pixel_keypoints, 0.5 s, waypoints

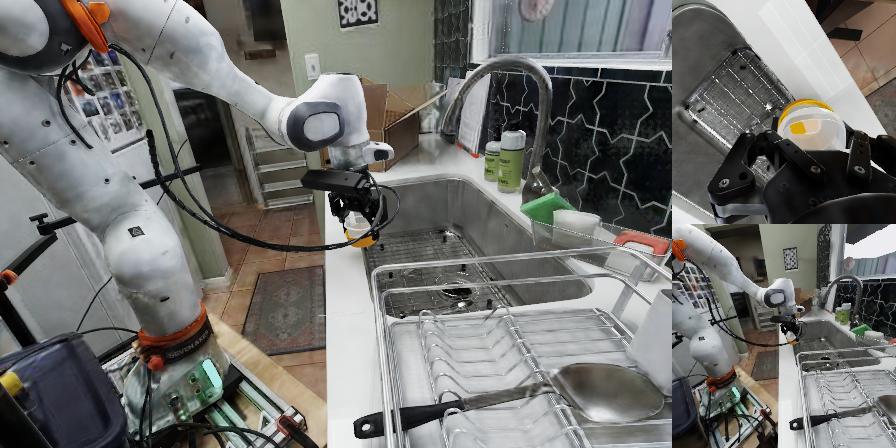R 59 24 791, 17 89 43, -76 -16 63, 76. Camera 676, -13 -89 -44

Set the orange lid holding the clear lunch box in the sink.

R542427670555493679536487643
